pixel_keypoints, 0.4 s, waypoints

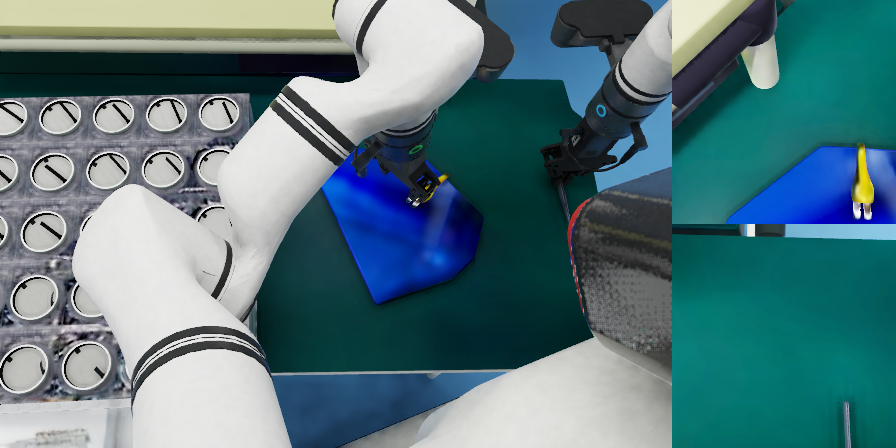R 291 -61 783, -5 39 92, 99 -6 8, 5. L 76 -53 689, 12 21 97, 69 68 -24, 38. Camera 700, 4 -39 -92

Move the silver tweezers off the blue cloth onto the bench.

R765356501716431501730429500 L579375511596459507561408509
